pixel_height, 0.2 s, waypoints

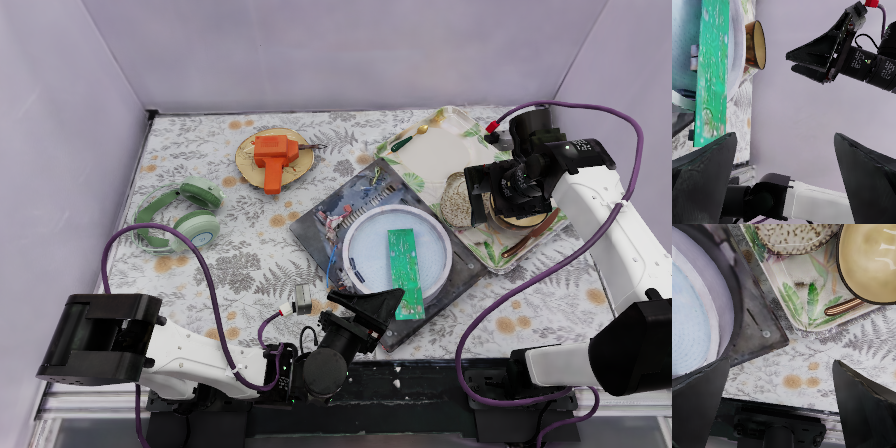R 290 668 416, -6 92 40, 99 0 16, 84. L 73 659 241, 49 8 87, 12 -99 2, 79. Camera 847, -2 86 51, 100 2 0

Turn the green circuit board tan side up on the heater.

R496214180501500500501 L402327148496488480501
